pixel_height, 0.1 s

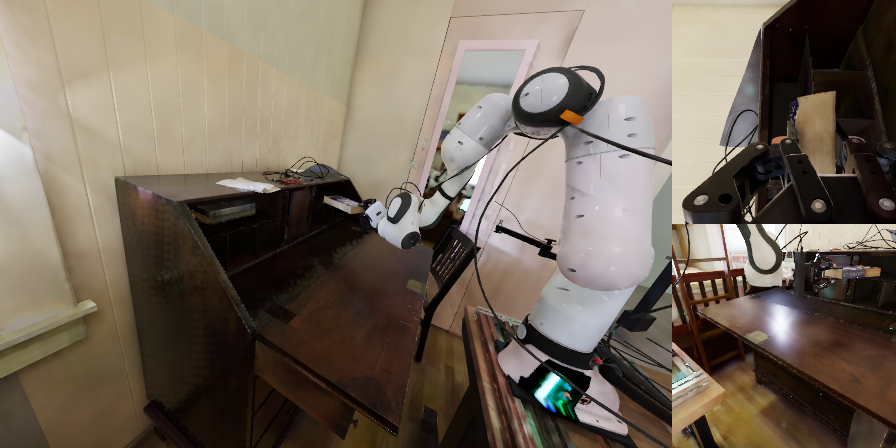R 152 247 962, -36 1 93, 1 100 -1, 32. Camera 419, 5 33 94, 99 -16 0

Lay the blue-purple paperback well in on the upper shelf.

R357208168501497501468
